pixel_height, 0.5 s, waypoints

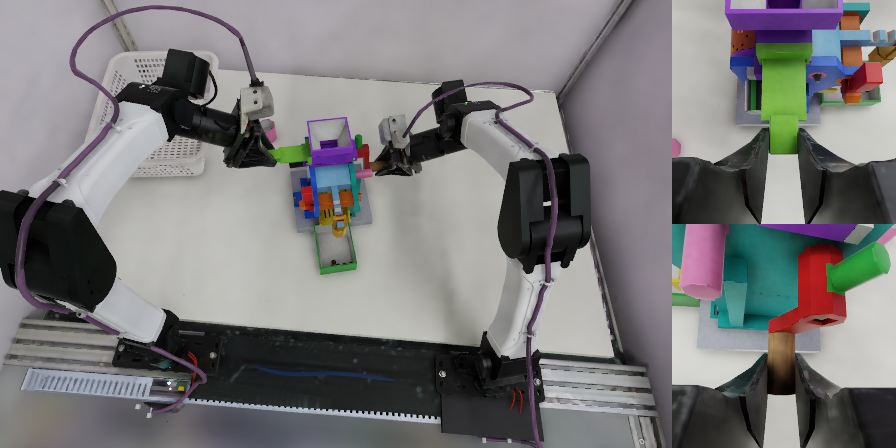R 102 721 513, -88 48 0, -14 -25 96, 19. L -112 622 468, 85 51 12, 14 0 -99, 22. Camera 829, 1 89 46, 100 -1 0

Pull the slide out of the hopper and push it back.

R379167109501500499481 L282154207500500500478
